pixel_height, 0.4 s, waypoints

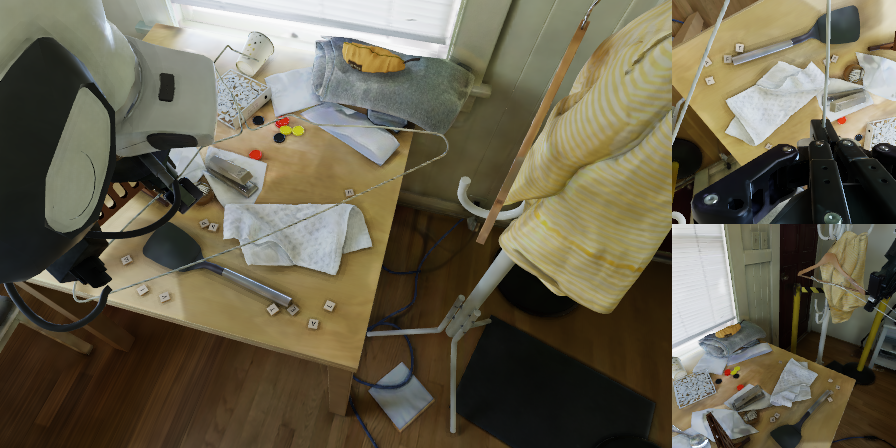R -182 389 283, -6 95 29, -75 -23 62, 3. Camera 868, 1 85 52, 100 -1 0

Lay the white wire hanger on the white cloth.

R217181361470458496497
